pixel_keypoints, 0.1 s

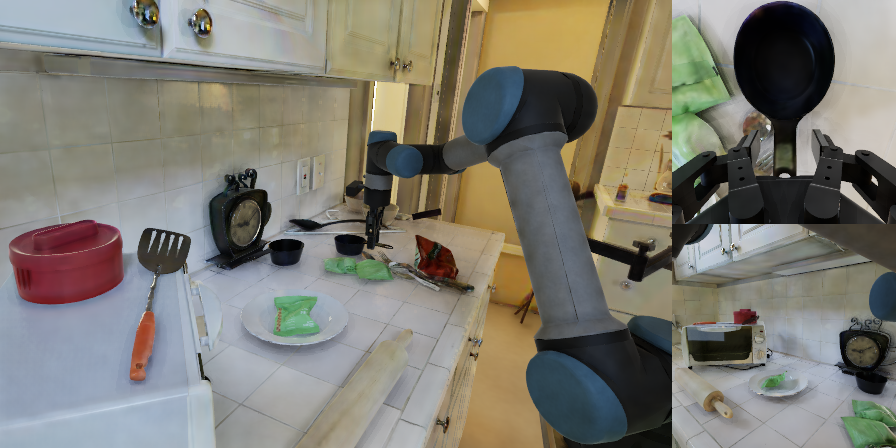R 105 46 1212, -6 95 31, 29 -28 91, 47. Camera 461, 6 -95 -31

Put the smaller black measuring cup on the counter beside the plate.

R541465500533533497539521503
